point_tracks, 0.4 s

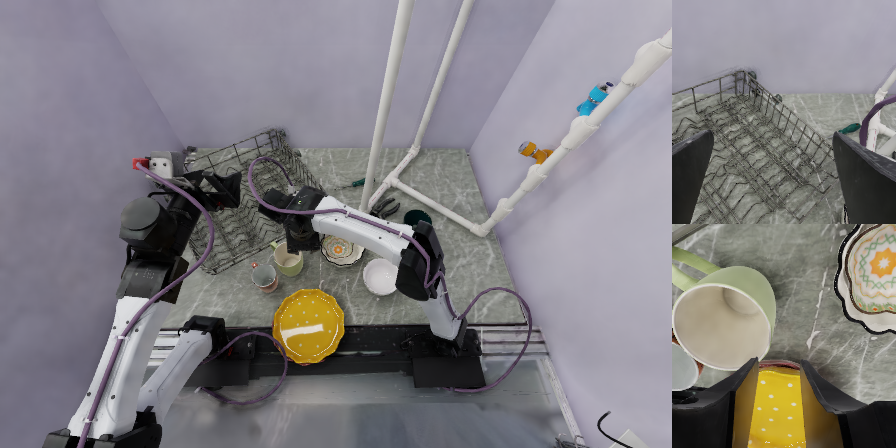R -89 69 793, -9 22 97, 99 -9 11, 31. L -256 -107 620, 19 -87 45, 96 8 -25, 89. Camera 855, 2 -52 -86
0: (302.8, 242.2, 0.676)
1: (294.5, 249.9, 0.790)
2: (313.0, 248.0, 0.796)
10: (194.4, 223.2, 0.566)
11: (239.3, 175.5, 0.606)
12: (195.9, 173.7, 0.633)

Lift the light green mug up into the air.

0: (300.2, 245.7, 0.713)
1: (292.5, 252.1, 0.827)
2: (309.9, 250.4, 0.833)
